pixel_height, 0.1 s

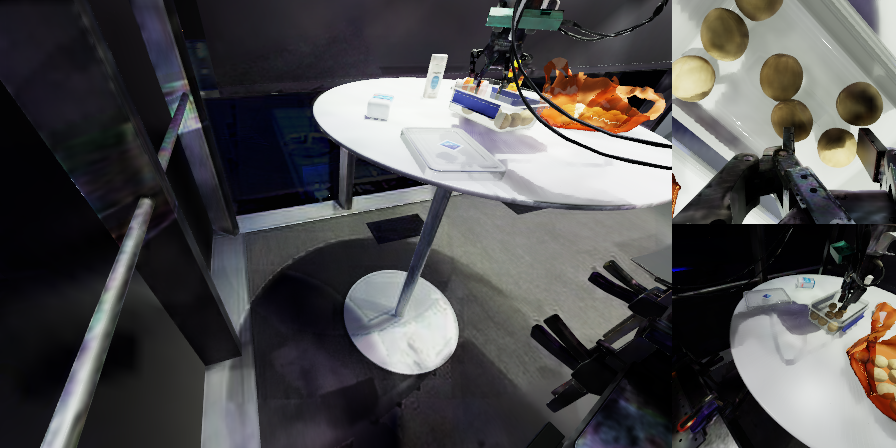R 409 169 770, 0 100 0, -91 0 41, 50. Camera 226, 3 64 77, 100 -4 0

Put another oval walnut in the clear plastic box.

R487093057500499500507
